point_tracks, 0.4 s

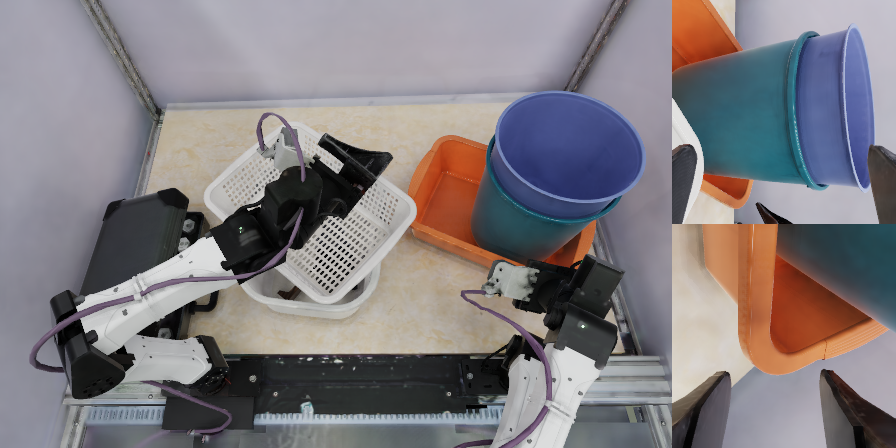R 420 109 858, 8 -24 97, 21 -94 -25, 41. L 57 -87 735, 51 -65 57, 36 -44 -82, 83. Camera 968, -4 -48 -88
0: (582.3, 306.7, 0.742)
1: (548.6, 295.0, 0.865)
2: (559.2, 266.1, 0.850)
10: (332.9, 217.8, 0.667)
11: (384.3, 153.6, 0.692)
12: (358.0, 187.3, 0.777)

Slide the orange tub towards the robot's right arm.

0: (584.5, 312.5, 0.724)
1: (548.7, 301.8, 0.848)
2: (559.1, 271.7, 0.834)
10: (332.9, 217.8, 0.667)
11: (384.4, 153.5, 0.692)
12: (357.9, 187.4, 0.777)
